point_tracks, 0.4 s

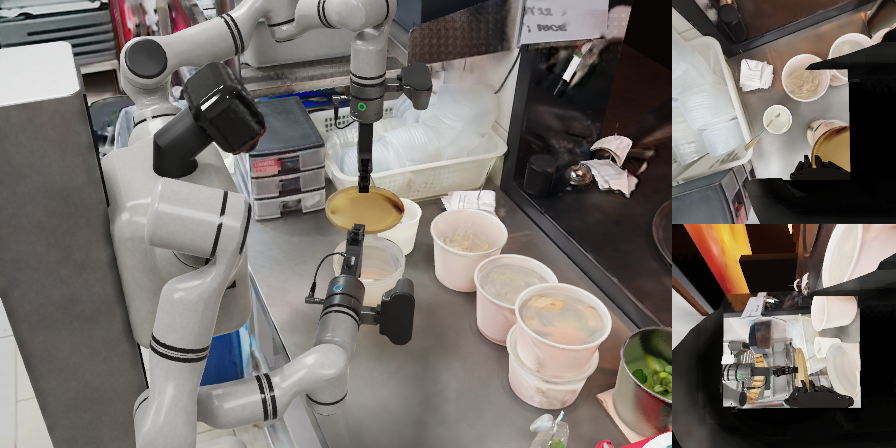R 38 15 1222, 16 -59 79, -1 80 60, 8. L 49 -71 1325, -1 80 59, 1 59 -80, 13. Camera 932, 1 -80 -59
0: (348.5, 280.6, 1.127)
1: (359.1, 226.2, 1.213)
2: (358.6, 239.9, 1.230)
10: (365.7, 124.6, 1.254)
11: (364.0, 189.2, 1.312)
12: (363.2, 178.9, 1.339)

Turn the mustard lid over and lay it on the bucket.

0: (348.4, 281.1, 1.127)
1: (359.0, 228.9, 1.217)
2: (358.6, 238.6, 1.228)
10: (365.6, 120.7, 1.251)
11: (364.1, 186.2, 1.307)
12: (363.3, 175.1, 1.336)
